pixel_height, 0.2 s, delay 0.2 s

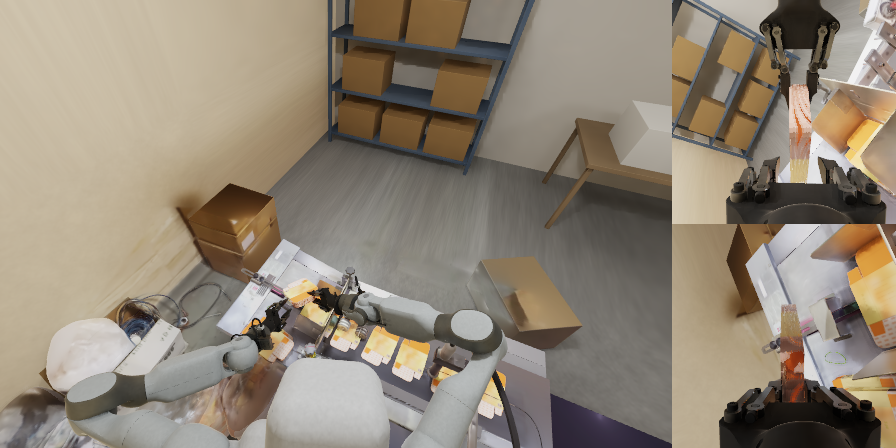R -91 1057 640, -70 52 49, 25 82 -51, 24. L -171 1050 594, 38 40 83, 25 82 -51, 45. Camera 1362, 1 71 70, 100 -1 0

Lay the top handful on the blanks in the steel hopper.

R309296306500500500476 L293300296501500499501
